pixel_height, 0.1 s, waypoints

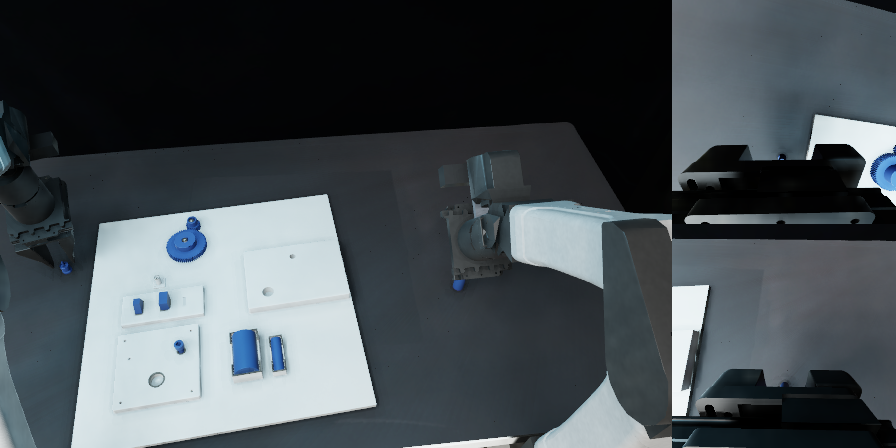R 188 670 477, -7 83 56, 99 1 12, 13. L -415 674 507, -8 97 24, 94 -1 33, 27. Camera 707, 0 76 65, 100 0 0

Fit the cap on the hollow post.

R462274037500499500487 L064263019501499502501
